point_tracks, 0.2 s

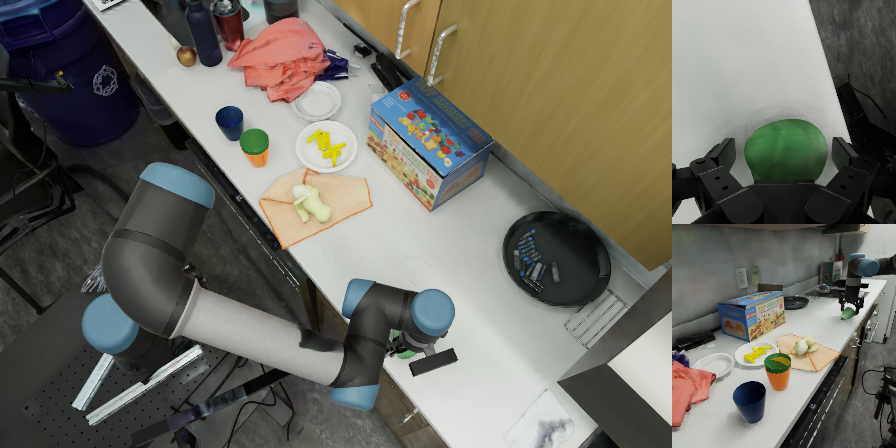R 167 277 1074, -1 45 90, -95 28 -15, 85. Camera 1120, 0 -45 -89
0: (418.2, 333.5, 0.967)
1: (430.8, 338.9, 1.082)
2: (388.0, 353.4, 1.067)

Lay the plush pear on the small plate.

0: (417.4, 334.0, 0.972)
1: (421.9, 341.9, 1.084)
2: (395.6, 351.1, 1.075)
